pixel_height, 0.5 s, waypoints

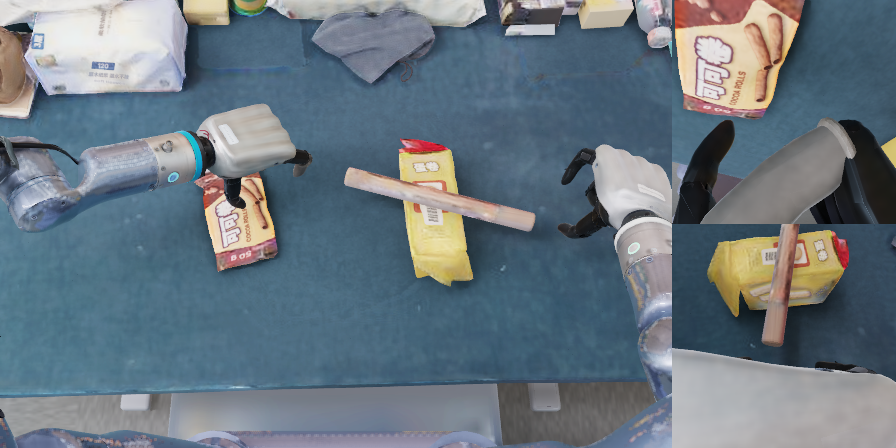R 282 712 335, -55 82 15, 14 -8 99, 53, tips -28 93 119, -49 138 134, -43 84 83, -61 79 77, -73 80 61. L -88 771 386, 20 93 -30, 84 -1 54, 75, tips 19 84 130, 32 149 142, 29 76 82, 46 81 73, 59 83 56. Camera 849, 0 92 40, 100 0 0

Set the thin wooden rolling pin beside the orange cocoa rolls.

R535211124489515494493t501501499i500498500 L308171115492457492479t499505496i501492500
